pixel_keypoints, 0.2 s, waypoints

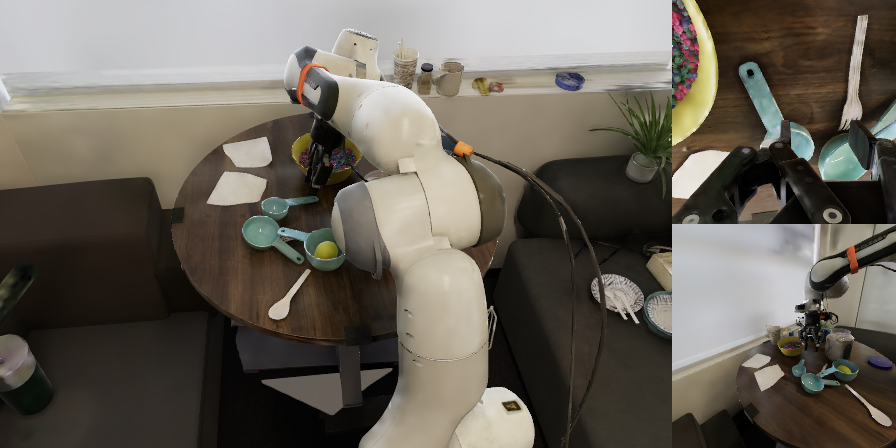R -55 -86 1216, -30 79 54, 15 60 -79, 50. Camera 897, 0 -70 -71

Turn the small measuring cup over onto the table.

R488355530462411520477438528
